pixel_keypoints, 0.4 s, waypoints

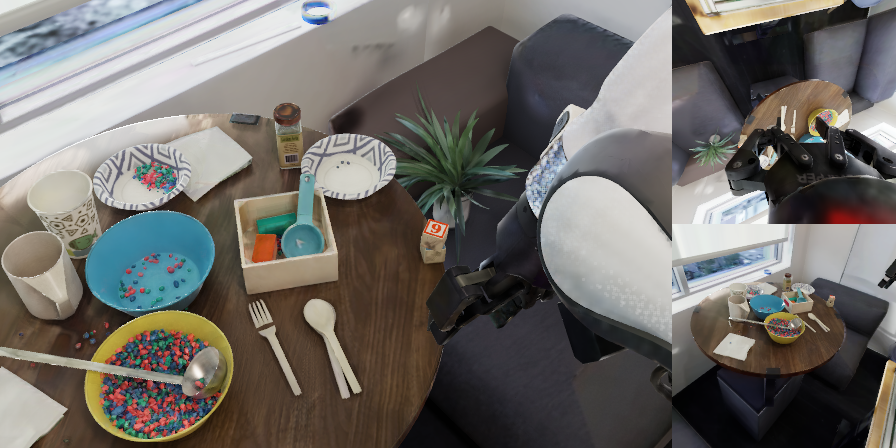R 119 89 611, -32 59 75, -86 15 -48, 63. Camera 787, -2 -67 -74

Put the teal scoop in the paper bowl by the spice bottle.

R576472713568547682515562720
